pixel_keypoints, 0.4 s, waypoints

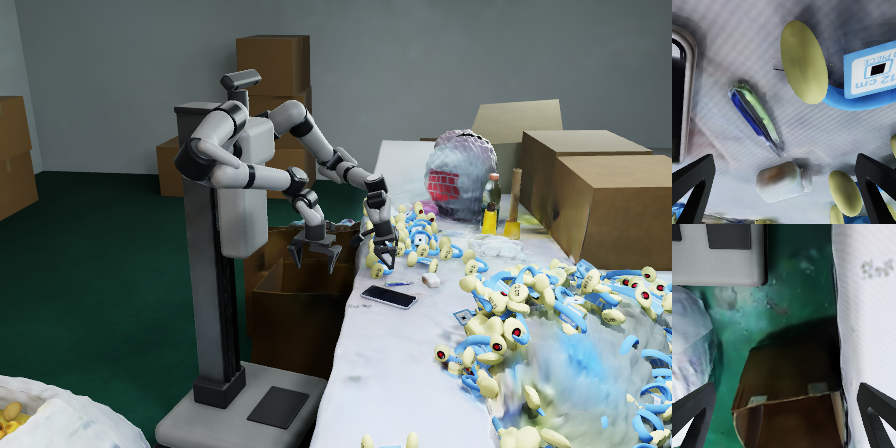R -59 118 1675, -2 93 37, 94 14 -30, 89. L 173 111 1878, 28 92 29, 17 -34 92, 89. Camera 820, 0 -94 -34

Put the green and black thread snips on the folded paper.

L548504487561547487558568486
